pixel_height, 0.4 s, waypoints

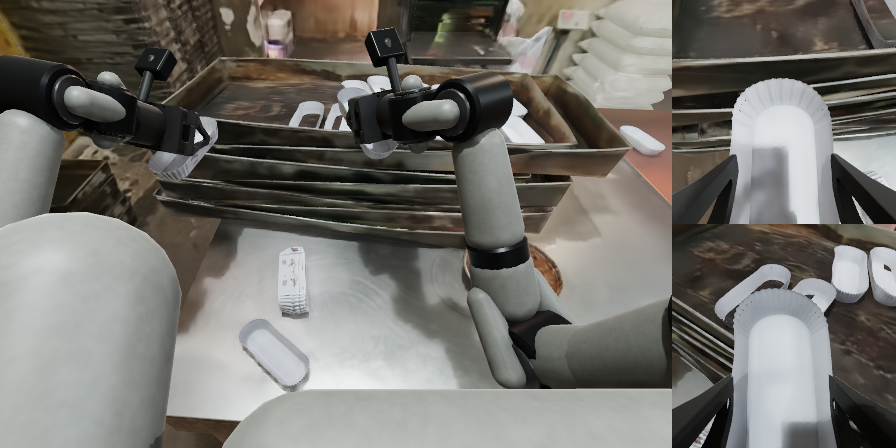R 49 268 523, -36 45 81, 91 -1 41, 57. L -256 298 512, 21 64 74, 96 1 -28, 59. Base. Camera 606, -1 71 71, 100 1 0

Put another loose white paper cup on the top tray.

R397088343482543498498 L235090340494493501499 B500500500
